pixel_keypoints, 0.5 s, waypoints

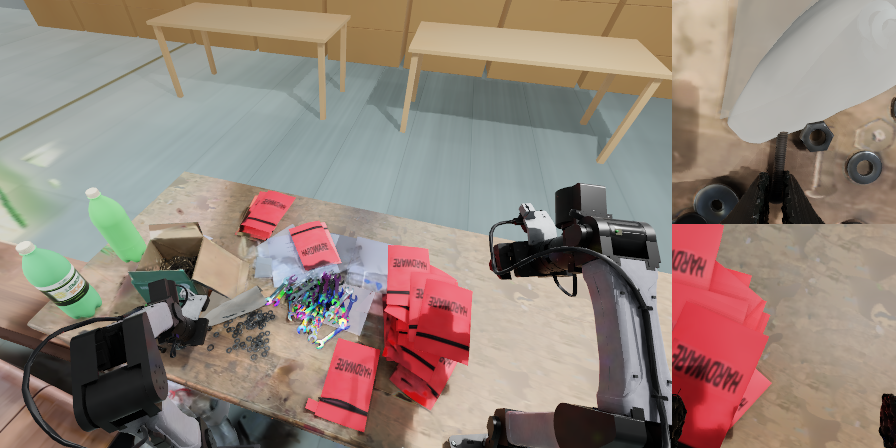R 374 85 679, -4 25 97, 100 -3 5, 94. L -377 306 893, 1 45 89, 100 5 -4, 9. Camera 867, 0 -70 -71

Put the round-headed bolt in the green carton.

R717547500651562500704559500 L338654438362657453353657451
